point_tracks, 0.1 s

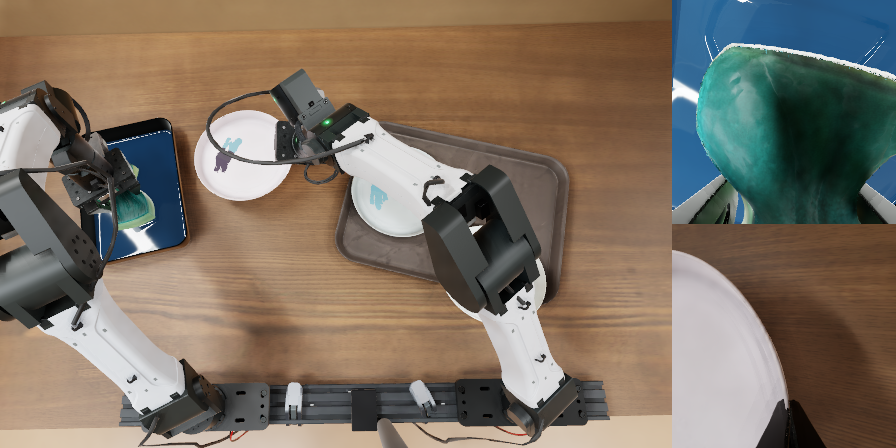R -80 -142 808, -36 -9 93, 93 0 36, 2. L -385 -45 796, 6 39 92, 83 -54 17, 50. Camera 790, -1 -30 -95
0: (312.8, 141.5, 0.696)
1: (286.6, 146.9, 0.803)
2: (298.4, 147.6, 0.812)
10: (85.4, 165.5, 0.685)
11: (141.7, 189.1, 0.802)
12: (106.5, 209.4, 0.790)

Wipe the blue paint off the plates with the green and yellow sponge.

0: (312.8, 141.5, 0.696)
1: (287.2, 146.8, 0.804)
2: (297.7, 147.5, 0.811)
10: (78.6, 136.3, 0.624)
11: (137.8, 163.4, 0.742)
12: (101.7, 180.0, 0.734)
